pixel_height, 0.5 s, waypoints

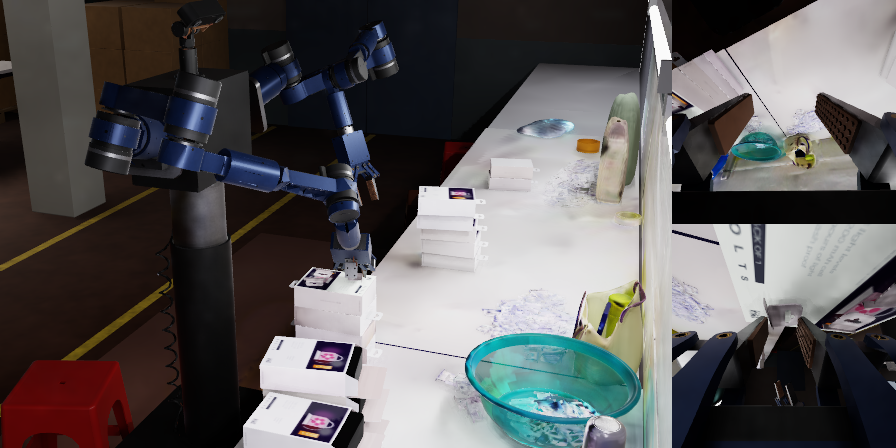R 47 727 1671, 10 69 72, -99 1 13, 31. L 79 643 1937, 29 93 -24, 64 0 77, 61. Camera 946, 0 34 94, 100 0 0

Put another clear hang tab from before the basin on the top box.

R356271220500501500525 L367201303500500500498
